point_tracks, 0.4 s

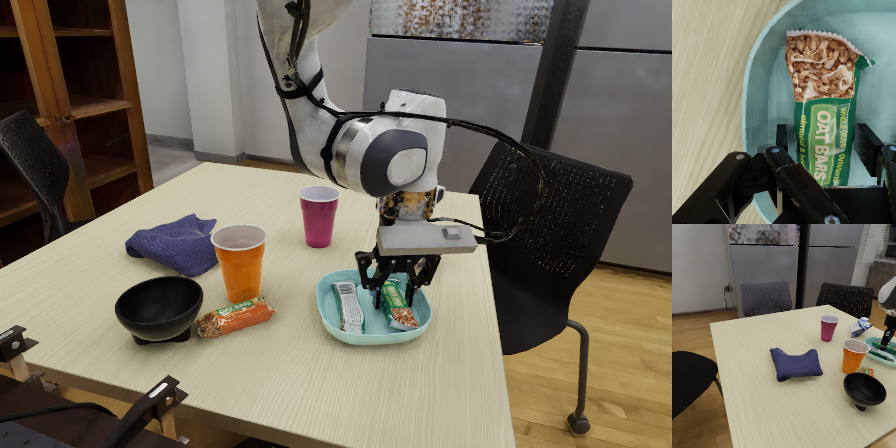R 97 132 703, -4 90 43, -99 3 -16, 54. Camera 435, 4 -90 -43
0: (399.9, 239.1, 0.651)
1: (412.9, 299.7, 0.708)
2: (371.4, 302.4, 0.697)

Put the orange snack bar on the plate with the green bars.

0: (392.4, 207.3, 0.609)
1: (406.0, 274.9, 0.666)
2: (361.2, 274.5, 0.660)
